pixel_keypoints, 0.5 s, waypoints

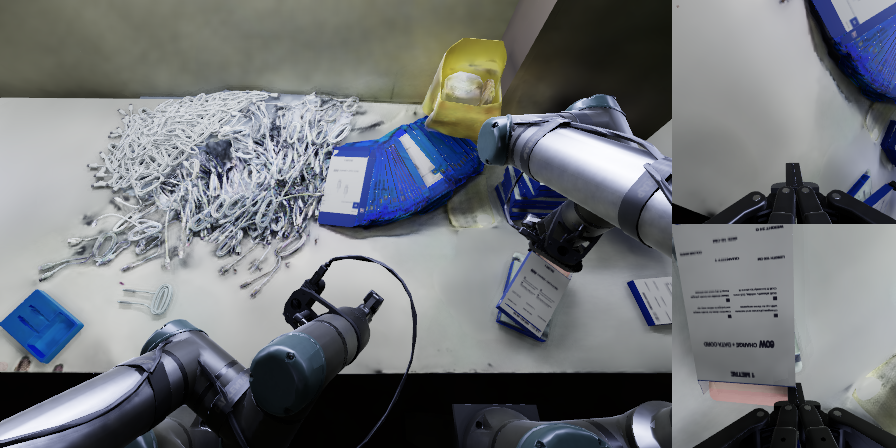R 437 51 747, 5 37 93, -77 -58 27, 1. L 63 167 646, 38 0 92, 55 -80 -23, 0. Camera 757, 0 -46 -89

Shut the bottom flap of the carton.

R732505502703536503697531501 L511658500536625500530637500
